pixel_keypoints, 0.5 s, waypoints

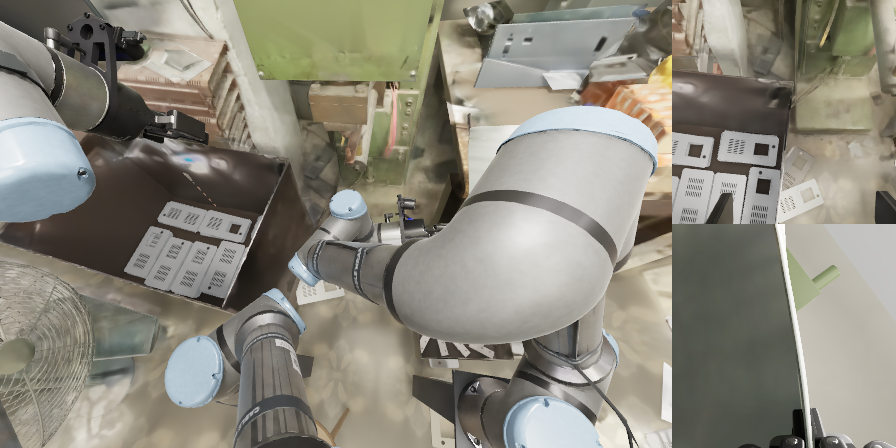R 321 11 590, 94 -11 -33, -32 14 -94, 6. L -276 -156 484, 16 -3 99, 98 9 -16, 88. Camera 760, -9 -46 -88

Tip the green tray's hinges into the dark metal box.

R711511234739511393751511401
